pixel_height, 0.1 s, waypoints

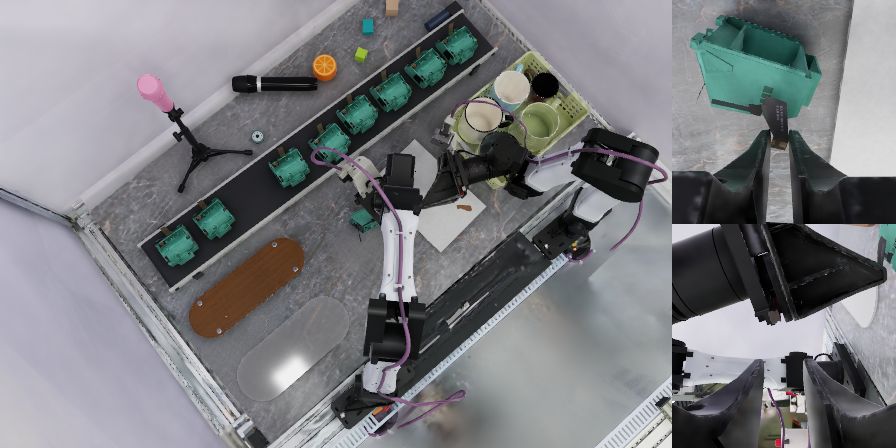R 190 1236 293, -97 2 -26, 2 100 2, 26. L 99 1303 275, -25 95 21, 70 2 71, 10. Camera 1402, 0 98 19, 100 0 0

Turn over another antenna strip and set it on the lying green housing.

R425200166501500501501 L381215095500500500496
